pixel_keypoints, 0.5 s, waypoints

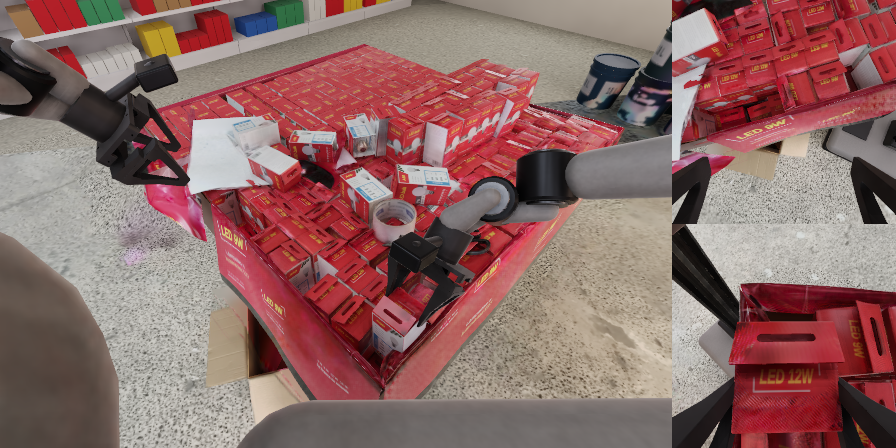R 102 121 482, -45 87 20, -68 -48 55, 55. L -235 -92 486, 53 38 76, 43 66 -62, 89. Base. Camera 500, -1 -69 -73

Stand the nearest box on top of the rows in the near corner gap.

R610527522589654525551610518 L252328500 B500500500
